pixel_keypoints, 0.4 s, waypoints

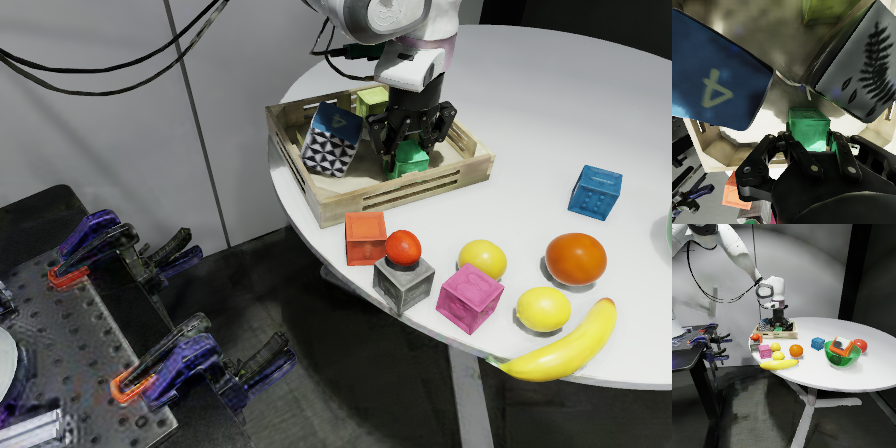R 112 -101 739, 0 70 71, 96 -21 21, 51. Camera 490, 0 -70 -71

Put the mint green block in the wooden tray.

R577308498544415497592401500
